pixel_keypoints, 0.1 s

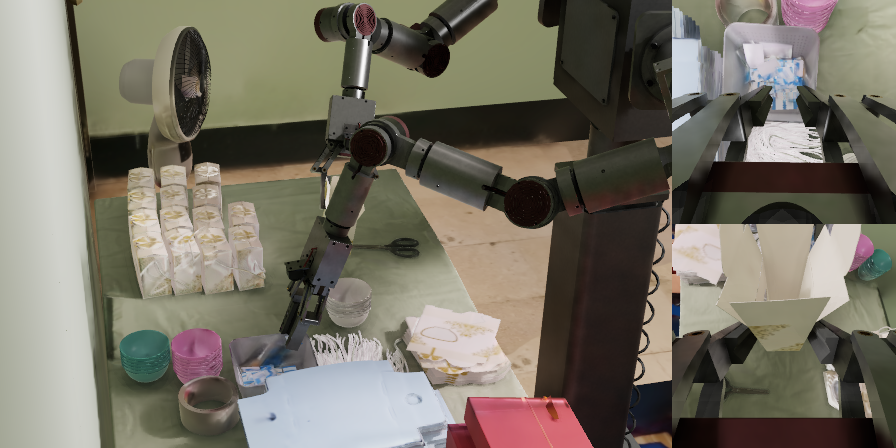R 9 -32 2038, -11 99 -6, -98 -12 -14, 51. L -74 180 1820, -36 85 38, -26 -48 84, 30. Camera 1149, 0 -87 -49

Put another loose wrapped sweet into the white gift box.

R512378500523478500487471500 L482571501453650499459673502
